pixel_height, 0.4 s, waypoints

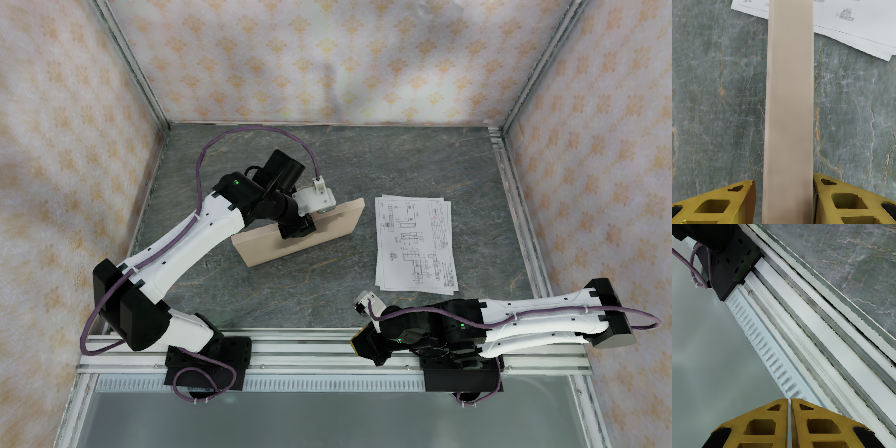R 52 809 164, -71 70 2, 54 54 64, 0. L -55 731 421, 42 86 28, 35 13 -93, 25. Camera 949, 1 87 49, 100 -1 0

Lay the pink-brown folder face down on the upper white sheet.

R355343140 L313195322517514490487
